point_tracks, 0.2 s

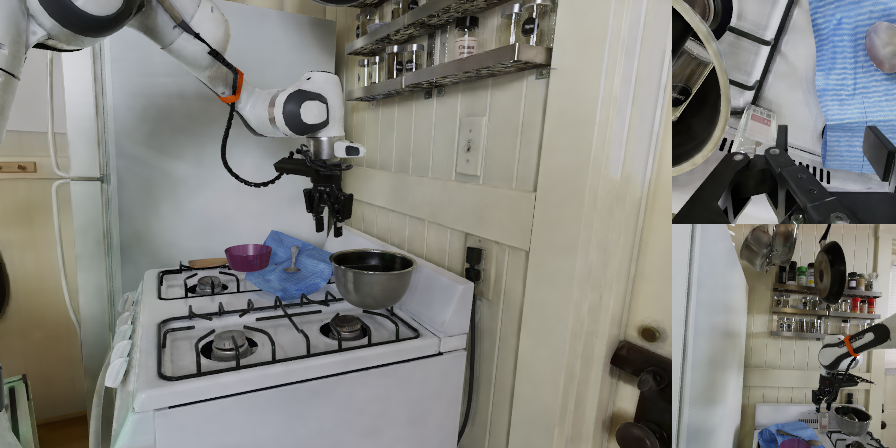R -17 16 955, 4 96 27, -70 -17 70, 57. Camera 361, 4 -98 -18
0: (326.5, 180.1, 0.922)
1: (340.6, 234.1, 0.928)
2: (317.8, 228.1, 0.982)

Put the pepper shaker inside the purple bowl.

0: (329.9, 180.5, 0.882)
1: (340.7, 238.0, 0.879)
2: (321.7, 230.8, 0.942)
